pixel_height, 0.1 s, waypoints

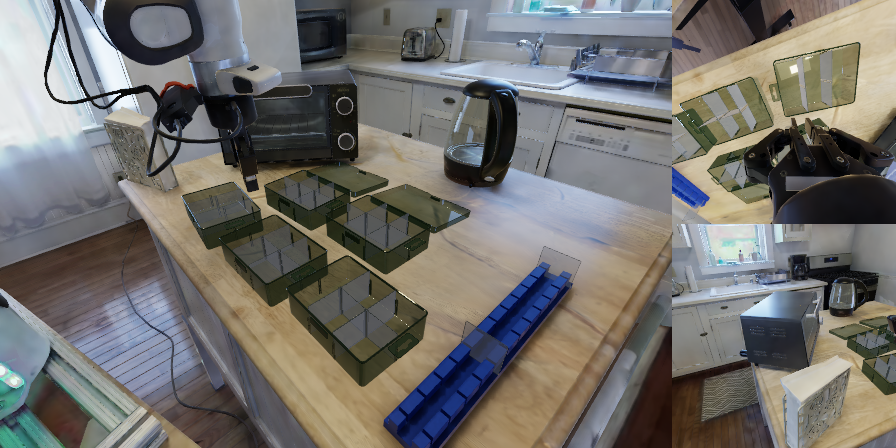R -170 282 593, 4 100 7, -37 -5 93, 22. Camera 384, -2 54 84, 100 4 0

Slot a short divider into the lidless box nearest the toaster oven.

R274197101497527503501
